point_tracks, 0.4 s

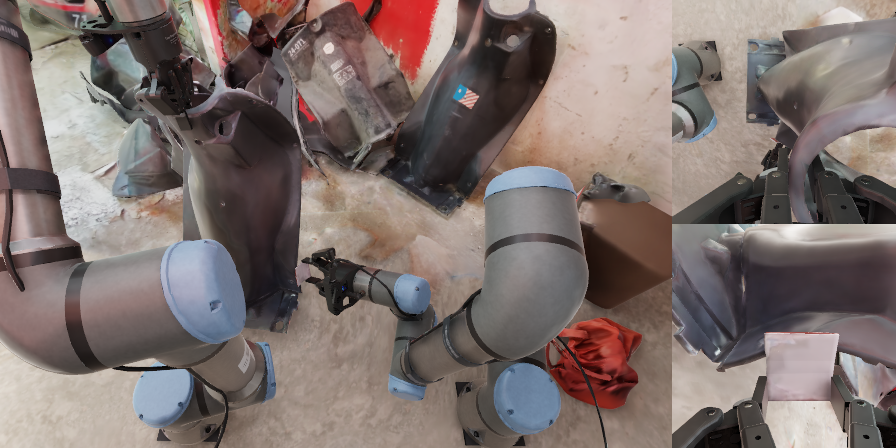R -70 118 946, -76 -8 64, -16 -94 -31, 49. L -268 -186 665, 8 69 72, 8 -72 69, 17. Camera 980, 3 -57 -82
0: (345.2, 278.4, 0.869)
1: (311.0, 282.1, 0.956)
2: (306.1, 257.8, 0.935)
10: (158.3, 51.9, 0.579)
11: (190.2, 115.1, 0.678)
12: (183.0, 126.0, 0.652)

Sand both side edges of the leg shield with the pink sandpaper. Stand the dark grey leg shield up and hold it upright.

0: (345.2, 284.8, 0.874)
1: (310.2, 283.2, 0.959)
2: (306.7, 263.4, 0.938)
10: (158.3, 52.1, 0.579)
11: (188.6, 117.6, 0.672)
12: (184.7, 123.6, 0.658)
